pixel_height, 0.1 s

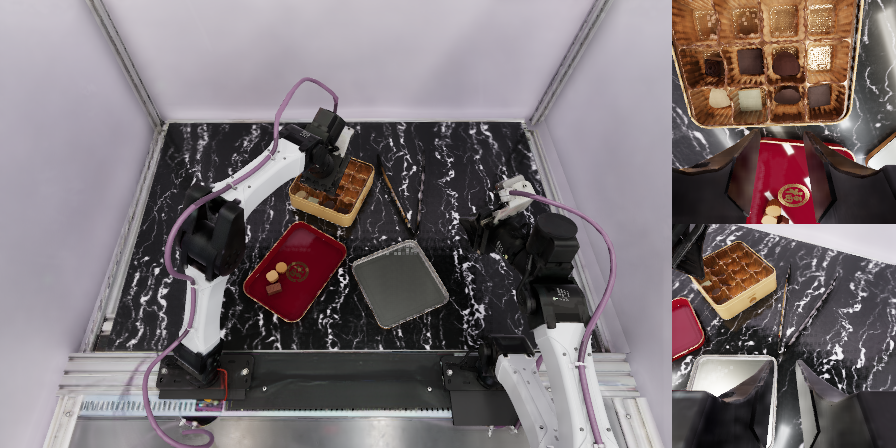R 263 691 432, -41 25 88, 91 0 42, 22. L -30 819 599, 20 89 41, 90 0 -44, 39. Camera 938, 0 86 52, 100 0 0

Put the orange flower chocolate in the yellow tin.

R469218247500500500499 L315201117503504499499
